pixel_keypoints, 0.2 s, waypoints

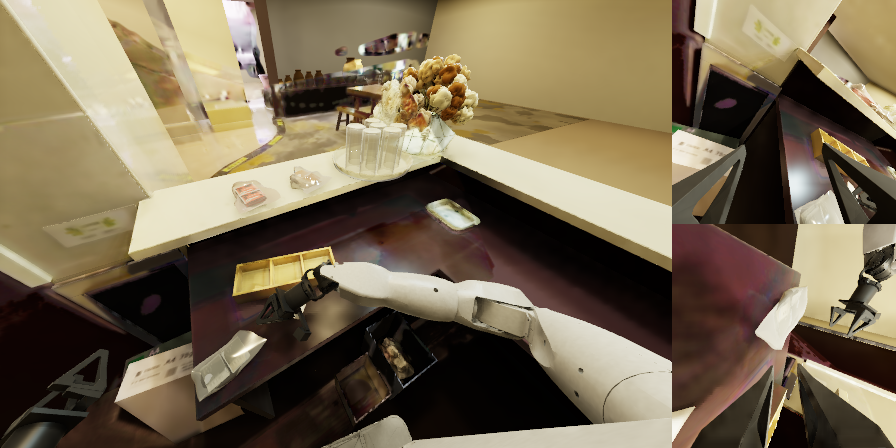R -199 263 546, -83 56 -2, -29 -45 -84, 28. L -487 284 389, -25 -48 84, 76 -64 -13, 89. Base. Head -17 42. Camera 618, 0 -75 -67

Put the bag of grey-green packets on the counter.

R463614500433652503421651491 L187849500270693500237738500 B500500500
